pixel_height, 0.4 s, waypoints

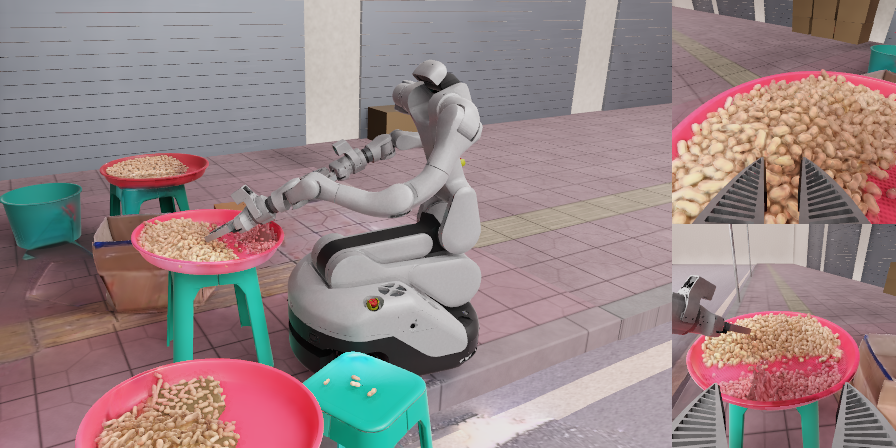R -108 609 2084, -87 35 -35, -37 -1 93, 119. L -411 707 1822, -85 50 19, 21 -1 98, 35. Camera 1231, 0 34 94, 100 0 0

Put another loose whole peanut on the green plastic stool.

L204238514502500510500
